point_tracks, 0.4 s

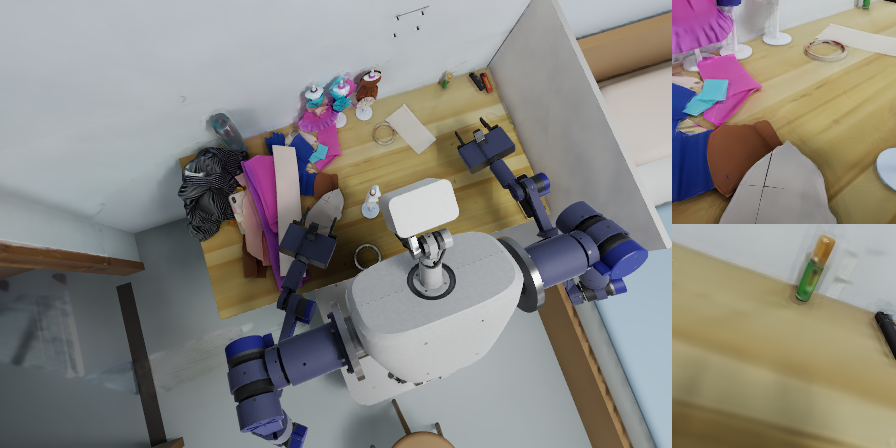R 448 -321 1314, -32 -80 50, 86 -47 -21, 82. L -46 -22 1207, 35 -82 45, 93 35 -8, 82. Camera 1359, 0 -18 -98
0: (488.5, 153.6, 1.253)
1: (455.9, 136.0, 1.324)
2: (484.2, 120.1, 1.303)
10: (306.0, 250.2, 1.154)
11: (336.5, 222.7, 1.203)
12: (305.6, 211.1, 1.212)

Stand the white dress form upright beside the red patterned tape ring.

0: (488.5, 153.7, 1.254)
1: (455.9, 136.0, 1.324)
2: (484.2, 120.1, 1.303)
10: (328.7, 255.4, 1.151)
11: (364.7, 235.4, 1.195)
12: (337.3, 216.4, 1.206)
